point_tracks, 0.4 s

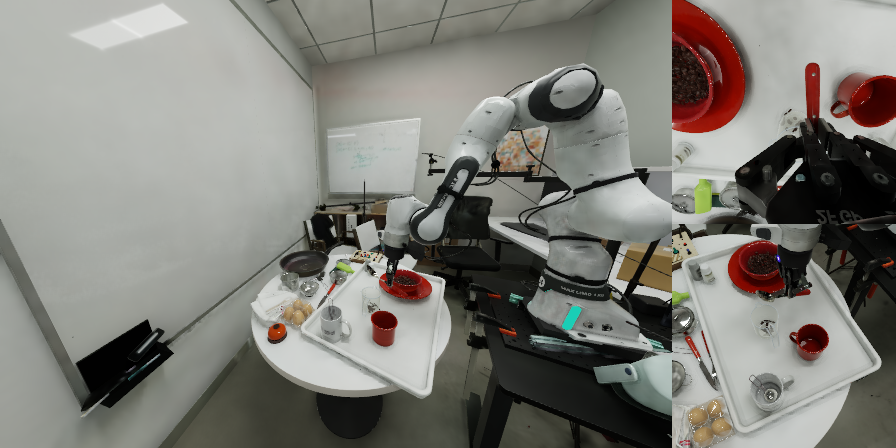R 212 231 742, -4 96 28, -43 24 -87, 12. Camera 585, -3 -97 -26
0: (393.6, 254.7, 0.709)
1: (390.6, 280.5, 0.756)
2: (389.1, 284.6, 0.729)

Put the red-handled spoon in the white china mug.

0: (386.0, 252.5, 0.677)
1: (377.9, 278.4, 0.728)
2: (376.6, 281.0, 0.710)
